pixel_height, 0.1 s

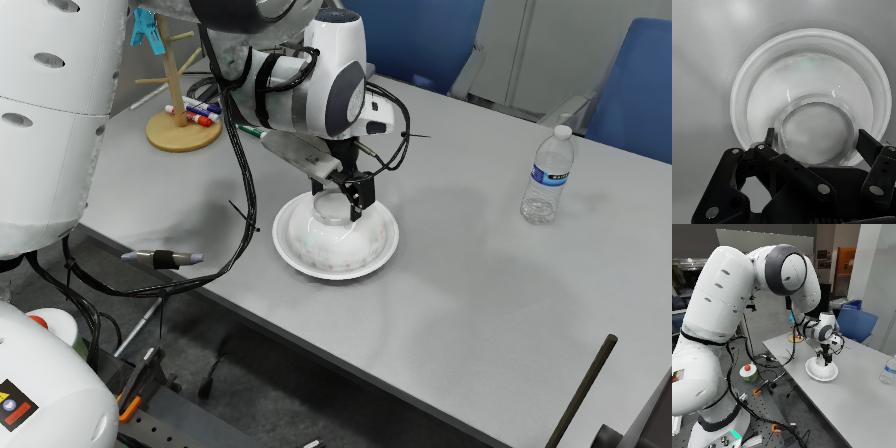R 0 699 760, 1 100 0, -72 0 69, 89. Camera 730, 0 70 72, 100 0 0

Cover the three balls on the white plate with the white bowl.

R339204033
